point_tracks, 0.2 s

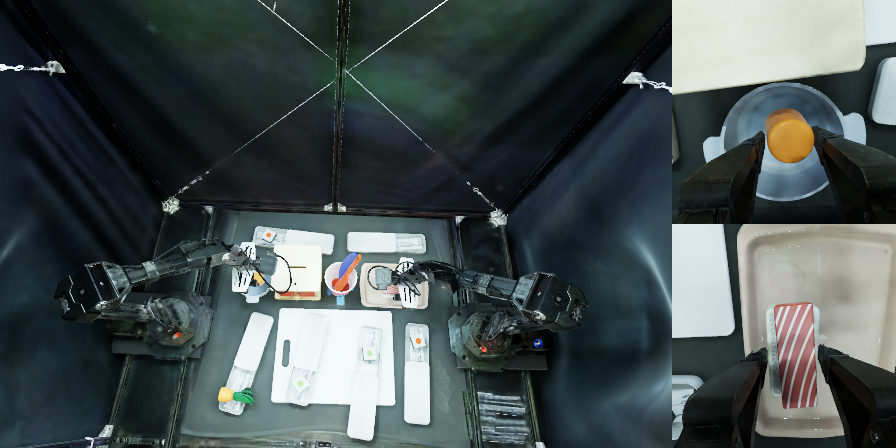R 188 213 1210, -29 40 87, 2 -91 42, 37. L -244 166 1189, 27 43 86, -8 90 -42, 36. Camera 1234, 2 -43 -90
0: (413.1, 280.9, 1.106)
1: (395.8, 300.0, 1.198)
2: (394.9, 282.5, 1.222)
10: (239.0, 264.3, 1.085)
11: (256.2, 286.0, 1.177)
12: (259.2, 268.7, 1.200)

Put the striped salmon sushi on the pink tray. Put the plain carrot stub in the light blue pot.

0: (411.6, 282.9, 1.115)
1: (394.7, 300.2, 1.210)
2: (394.0, 286.2, 1.229)
10: (241.6, 265.4, 1.105)
11: (258.3, 284.8, 1.200)
12: (260.4, 272.3, 1.218)
